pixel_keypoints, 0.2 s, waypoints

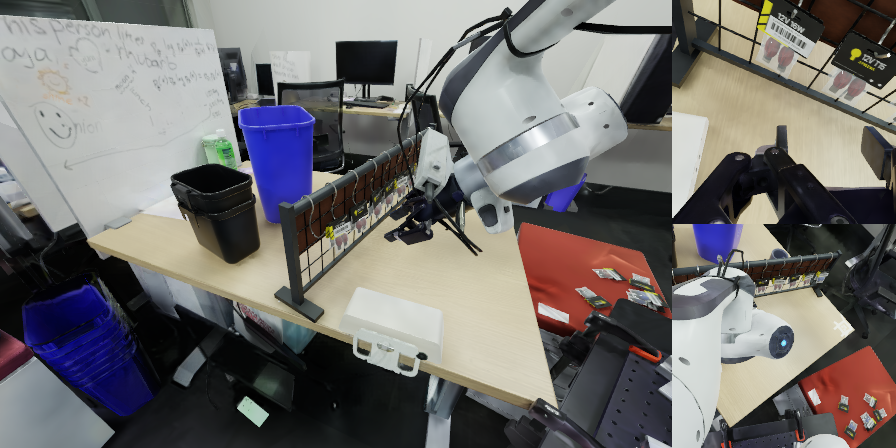R 117 5 555, -58 39 71, 29 -72 63, 58. Camera 460, -1 -84 -54

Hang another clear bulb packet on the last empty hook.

R608460523558521525561483515
